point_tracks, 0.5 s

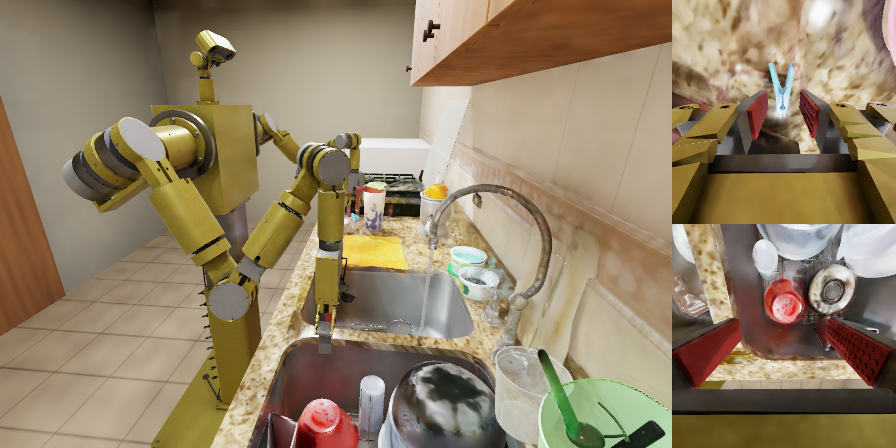R -16 230 667, -3 94 34, -11 34 -94, 83. L 83 -51 1574, -1 93 37, -93 13 -34, 37. Camera 763, 0 -94 -34
0: (329.5, 285.1, 0.626)
1: (331.4, 321.1, 0.715)
2: (324.7, 354.5, 0.618)
10: (353.8, 189.4, 1.529)
11: (347.7, 214.2, 1.564)
12: (358.5, 212.8, 1.583)

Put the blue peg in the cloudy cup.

10: (353.8, 189.7, 1.529)
11: (350.3, 214.1, 1.569)
12: (355.9, 213.4, 1.579)
